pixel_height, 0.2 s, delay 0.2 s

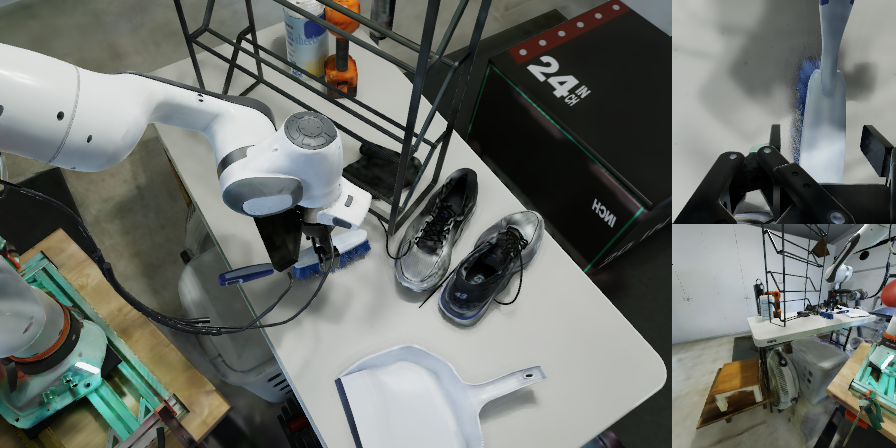R -34 873 455, 0 100 -1, -40 1 92, 66. Camera 947, 0 86 51, 100 0 0

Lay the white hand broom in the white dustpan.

R316255060501499500499
